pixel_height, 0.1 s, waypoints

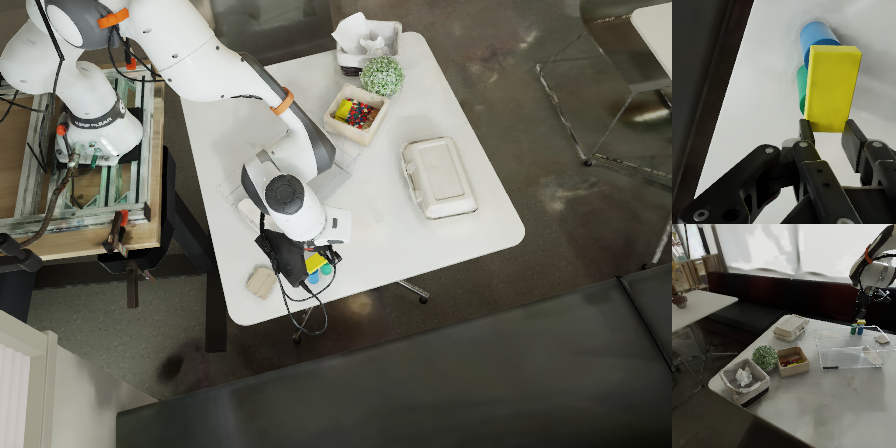R -43 1104 490, 17 98 12, -62 1 78, 28. Camera 1200, -2 89 45, 100 2 0

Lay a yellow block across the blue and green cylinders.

R329255086501500500473
